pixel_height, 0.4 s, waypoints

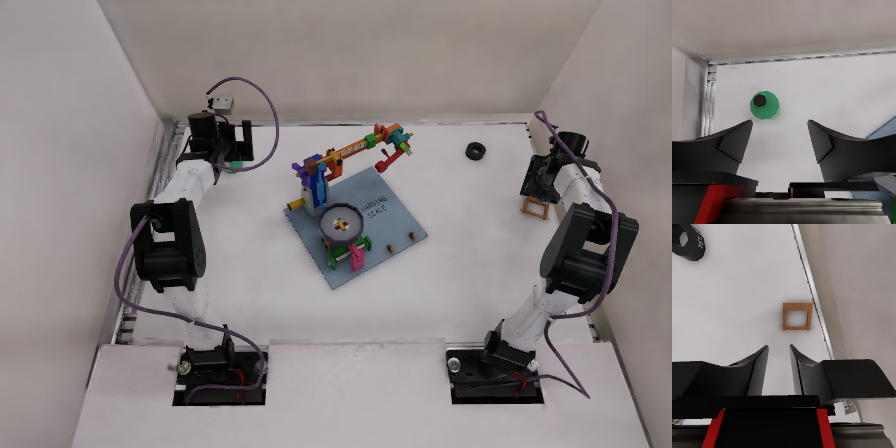R 502 854 579, 22 84 50, 93 -2 -37, 33. L -286 800 706, 4 51 86, 100 1 -5, 92. Camera 950, -1 87 50, 100 1 0

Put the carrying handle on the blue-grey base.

R533200066497503504501 L227159096495492499501
